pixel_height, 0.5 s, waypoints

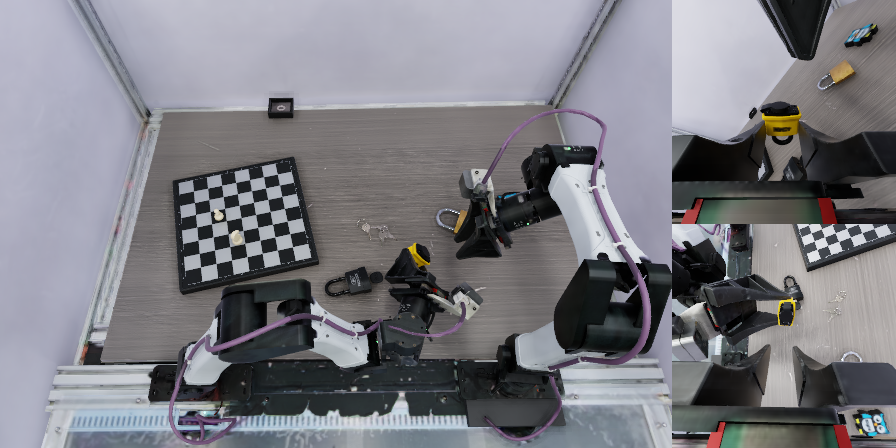R 210 752 381, -84 53 -8, 1 17 99, 34. L 131 802 371, 34 -2 94, 64 74 -22, 44. Camera 953, -2 87 49, 100 3 0

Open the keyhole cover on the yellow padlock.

R448247195494506508501 L414264145499491489456
